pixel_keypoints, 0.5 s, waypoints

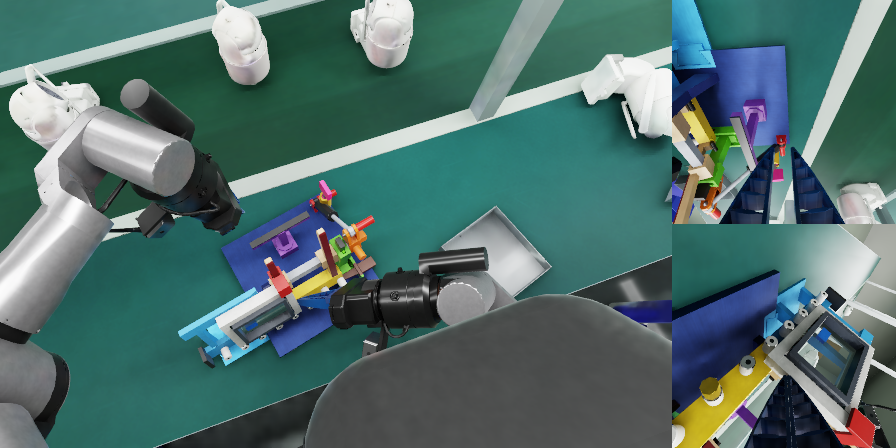R -54 132 786, -88 12 46, -44 19 -88, 0. L -164 -30 766, 20 21 96, -49 -82 28, 16. Camera 878, 0 -33 -94

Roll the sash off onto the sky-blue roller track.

R522618495462618494456625494 L369442500399462499406484501
